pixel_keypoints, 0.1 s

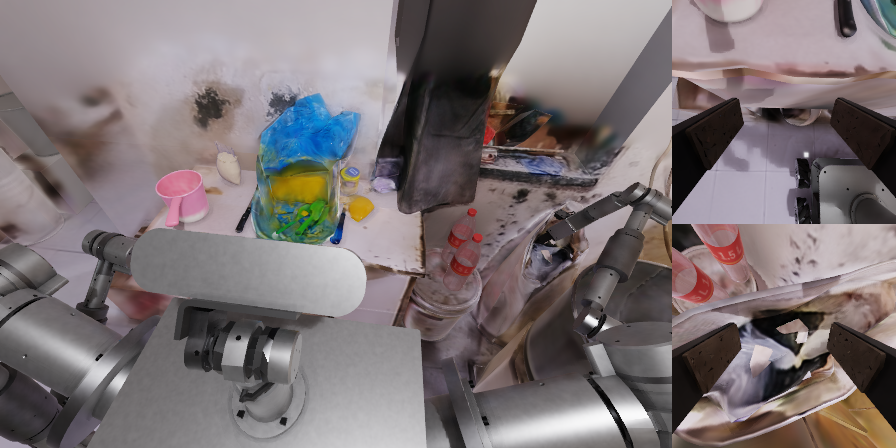R 724 31 1011, 2 36 93, 89 -44 15, 78. L -447 84 889, 8 16 98, 99 7 -9, 78. Camera 982, 0 -69 -72

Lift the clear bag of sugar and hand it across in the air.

R745489489706519490729500490 L321539501363546501332542501
